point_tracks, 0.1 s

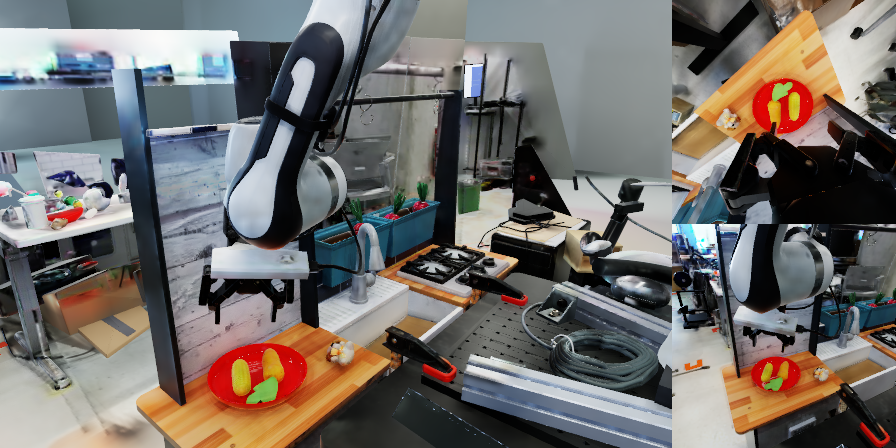R -153 164 750, -15 89 42, -96 -3 -27, 87. Camera 635, 0 -95 -30
0: (250.4, 260.2, 0.699)
1: (277.1, 320.2, 0.764)
2: (212.8, 321.9, 0.735)

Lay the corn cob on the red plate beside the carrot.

0: (250.0, 261.1, 0.700)
1: (276.6, 320.8, 0.766)
2: (212.7, 322.7, 0.736)
